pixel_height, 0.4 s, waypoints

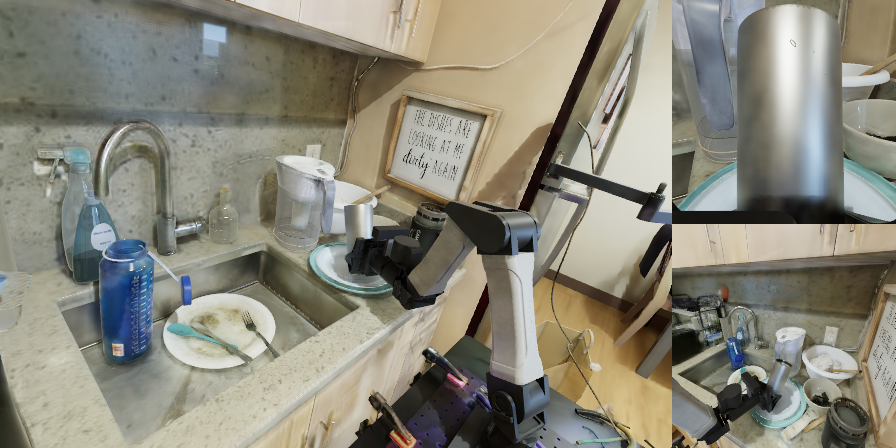R 142 449 822, -44 4 90, 90 1 44, 69. Camera 502, 7 40 91, 98 -17 0

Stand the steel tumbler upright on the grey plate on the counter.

R356248070515499506460
